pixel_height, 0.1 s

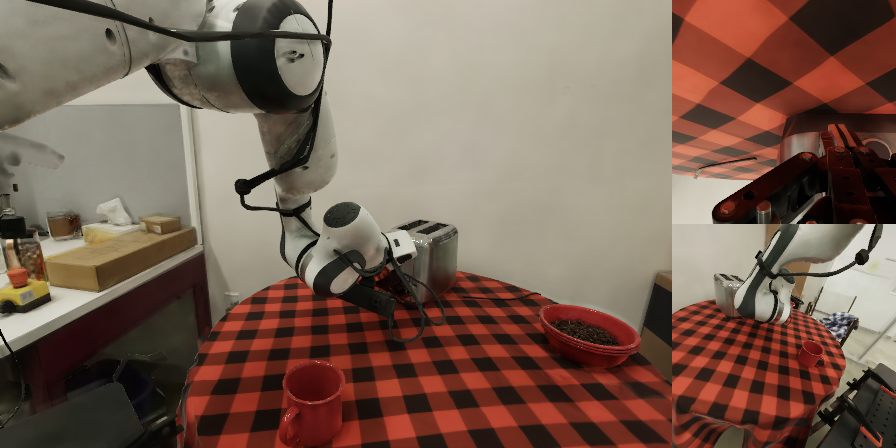R 164 380 759, 45 74 50, -75 0 67, 0. Camera 424, 0 25 97, 100 0 0

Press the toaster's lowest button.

R404297039501500499500
